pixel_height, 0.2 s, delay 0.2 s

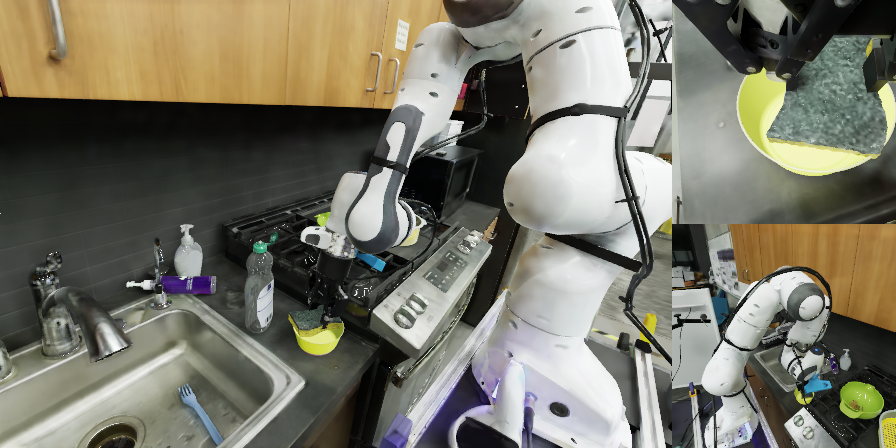R 9 494 605, -18 97 -17, -59 3 81, 48. Camera 687, 4 39 92, 99 -11 0

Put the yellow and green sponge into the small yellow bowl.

R318318194500500500518
